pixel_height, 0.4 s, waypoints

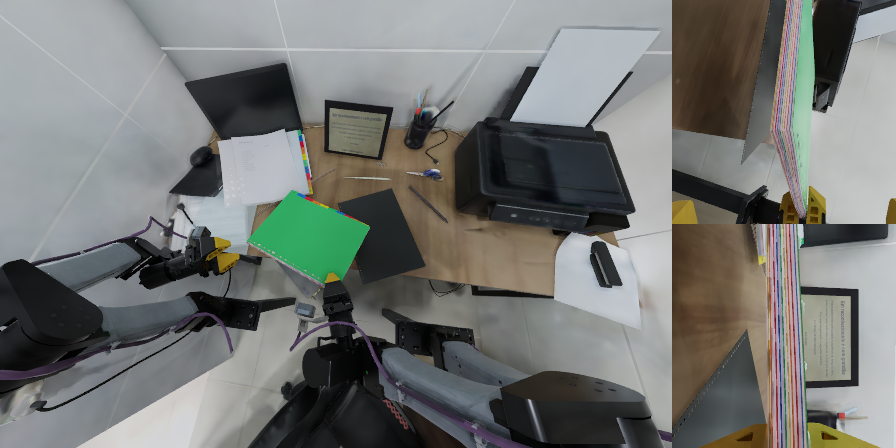R -42 502 30, -24 21 95, 4 -97 22, 9. L -324 500 106, 87 26 41, 15 -95 27, 65. Camera 628, -6 94 34, 100 6 0

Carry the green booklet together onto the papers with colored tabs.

R331279127500500500491 L255240114504515487499
